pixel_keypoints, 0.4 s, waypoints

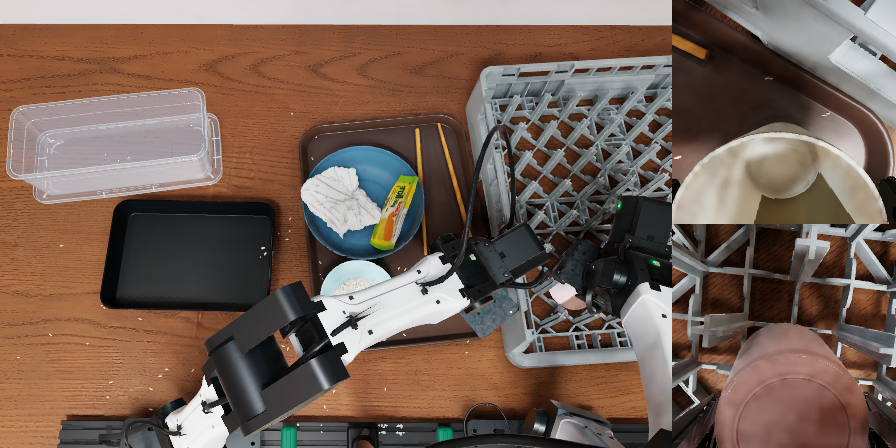R 380 80 843, 19 7 98, 82 54 -20, 62. L 203 95 857, 25 14 96, 59 76 -27, 91. Camera 914, 0 -34 -94

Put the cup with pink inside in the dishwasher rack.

R771584512737570506761593515 L630589500657639499608549501
